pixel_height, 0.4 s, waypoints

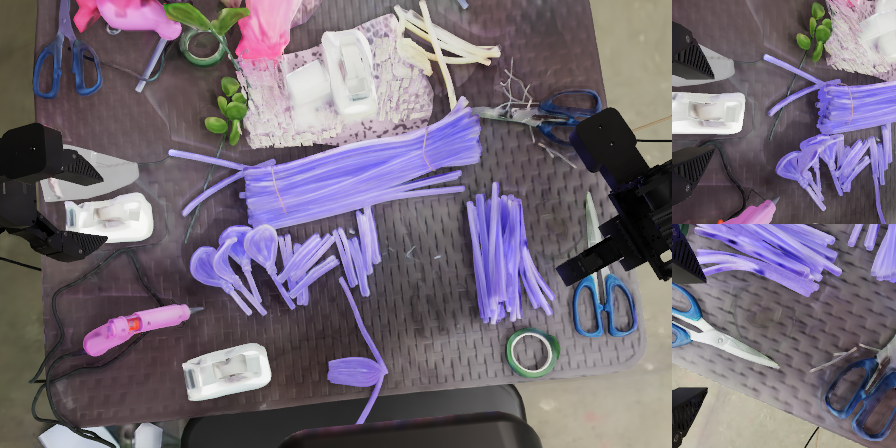R 321 1008 155, 1 100 -1, 87 0 49, 93. L -282 979 199, 42 91 5, 12 0 -99, 65. Camera 1055, 0 98 18, 100 0 0

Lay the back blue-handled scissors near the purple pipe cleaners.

R595202047501465500501 L080207096500500500501
